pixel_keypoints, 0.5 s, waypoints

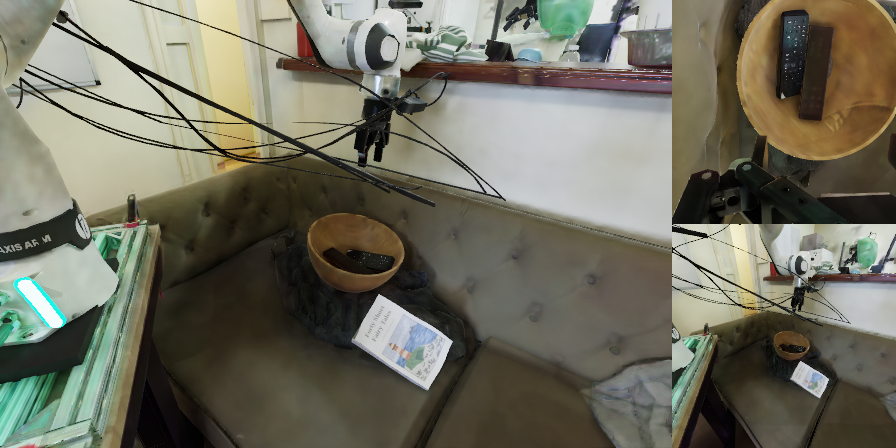R 90 -160 874, -9 90 42, -54 31 -79, 88. Camera 391, -1 -87 -49

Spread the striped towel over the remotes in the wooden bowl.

R512283528546338481518356504
